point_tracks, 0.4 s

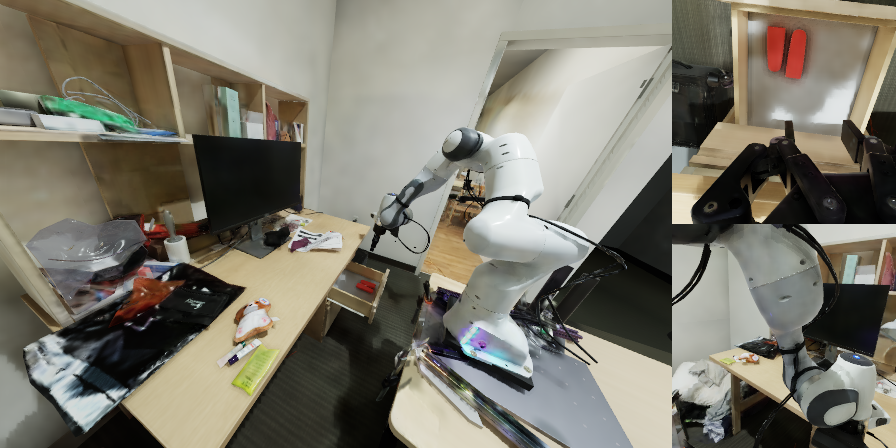R 220 140 1125, -20 85 49, -34 41 -85, 48. Camera 554, 12 -90 -42
0: (379.0, 230.7, 1.066)
1: (373.6, 244.6, 1.154)
2: (371.7, 250.4, 1.096)

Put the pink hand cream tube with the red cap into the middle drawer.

0: (371.7, 214.3, 1.042)
1: (366.8, 230.1, 1.126)
2: (365.8, 235.4, 1.067)
